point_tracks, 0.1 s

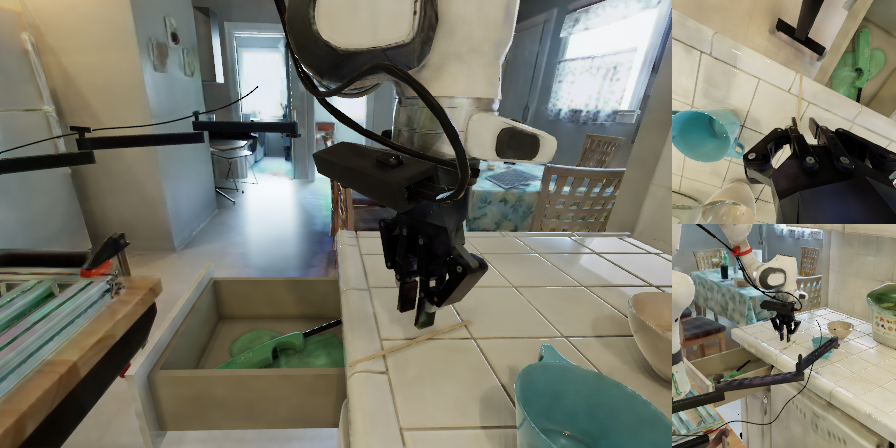R 89 94 359, -3 94 35, -44 -32 84, 29. Camera 263, 1 -93 -36
0: (430.1, 205.1, 0.318)
1: (430.9, 321.2, 0.339)
2: (402.5, 297.4, 0.380)

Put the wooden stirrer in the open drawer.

0: (432.4, 223.4, 0.326)
1: (434.4, 334.8, 0.348)
2: (407.0, 310.2, 0.389)
